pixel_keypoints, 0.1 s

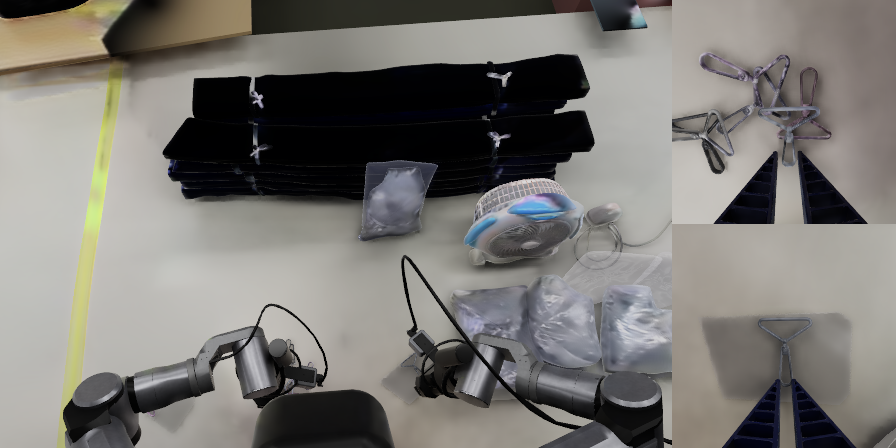R 208 355 1248, -26 27 93, 78 -51 37, 13. L -146 374 1251, 7 44 89, -8 90 -44, 21. Camera 1299, -1 -44 -90

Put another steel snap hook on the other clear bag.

R613728501582738499596719502 L427727500437748503437734496
